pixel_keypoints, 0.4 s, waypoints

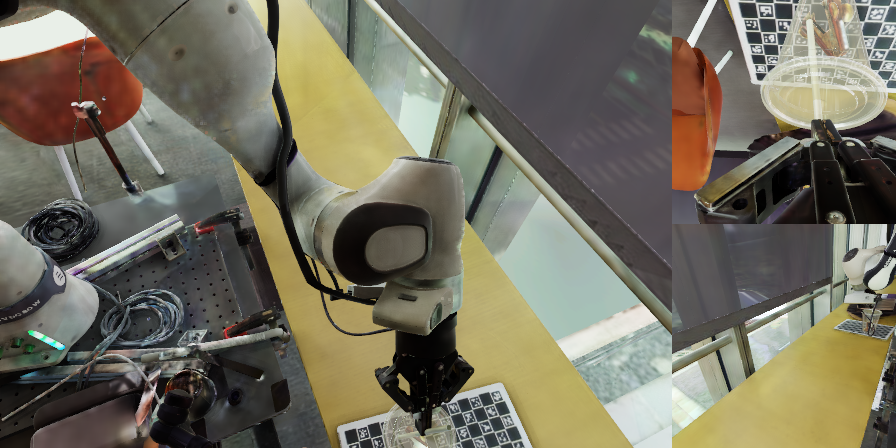R 115 263 542, 2 97 24, 97 -7 22, 4. Camera 756, 0 -60 -80

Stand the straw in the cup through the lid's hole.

R591676512582798513596794511
